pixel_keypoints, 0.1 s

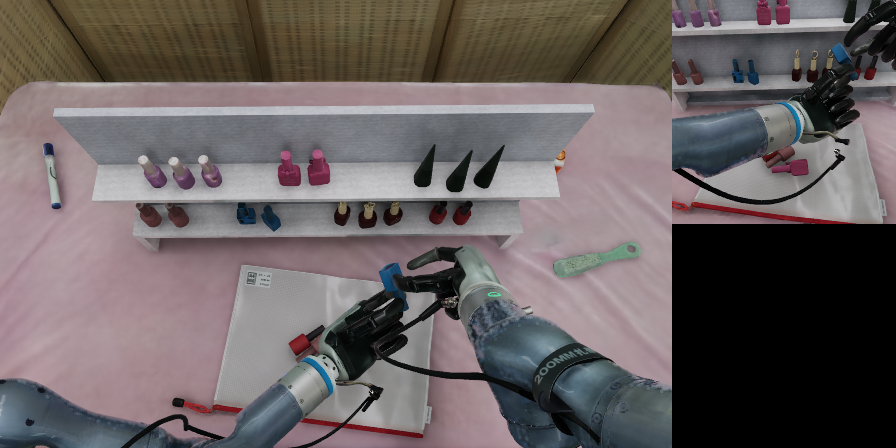R 91 65 648, -83 -31 47, 55 -31 77, 38, tips -29 93 116, -47 129 135, -43 80 86, -55 81 70, -70 83 57. L 90 99 664, 56 -73 -40, 33 -24 91, 13, tips 4 96 113, 22 113 137, 25 80 89, 38 82 73, 54 83 61. Camera 857, 0 -36 -93

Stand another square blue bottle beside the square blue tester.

R687615459581576458601548469t500500499i500500500r500500500 L498677515559606504557617522t500500500i500500500
